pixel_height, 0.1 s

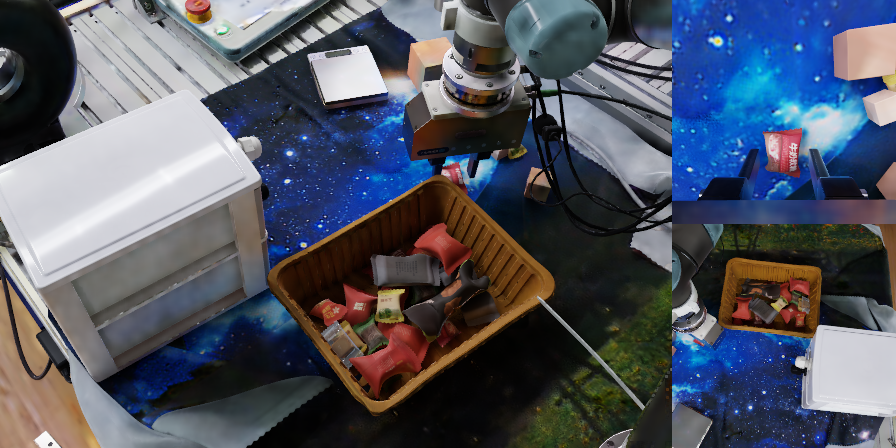R 170 703 634, 0 100 1, 99 0 14, 42. Camera 724, 1 79 61, 100 -1 0

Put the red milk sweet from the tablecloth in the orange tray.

R453176014500500500501
